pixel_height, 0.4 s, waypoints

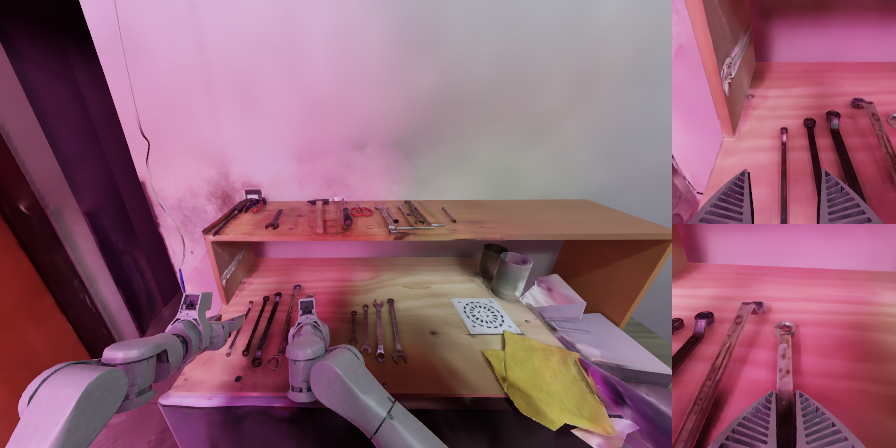R -86 589 571, -9 55 83, 99 0 10, 13. L -304 527 525, 1 54 84, 100 0 -2, 59. Base. Camera 611, 0 41 91, 100 1 0

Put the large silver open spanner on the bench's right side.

R310321024500500500513 L231319083500500499501 B500500500
